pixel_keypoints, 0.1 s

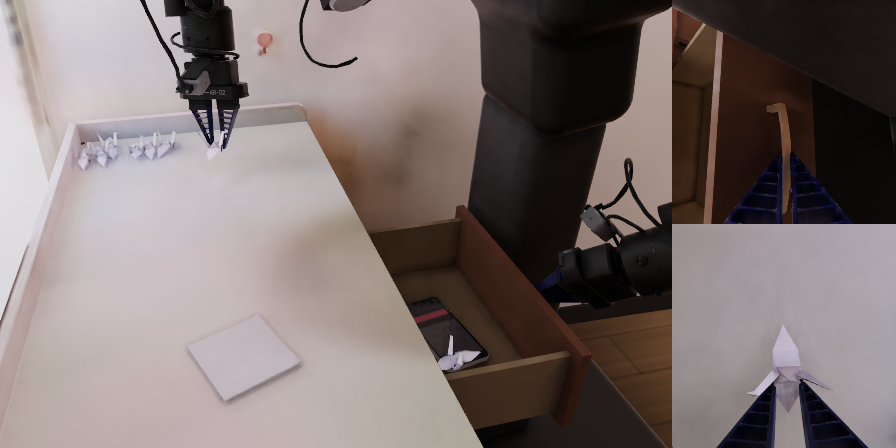R -216 -147 1080, 2 96 28, -98 -4 21, 22. L 304 112 922, -68 29 68, 72 47 52, 9. Camera 516, 0 -85 -53

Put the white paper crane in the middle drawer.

R377270494390373494372372493 L769581500698610498691603502
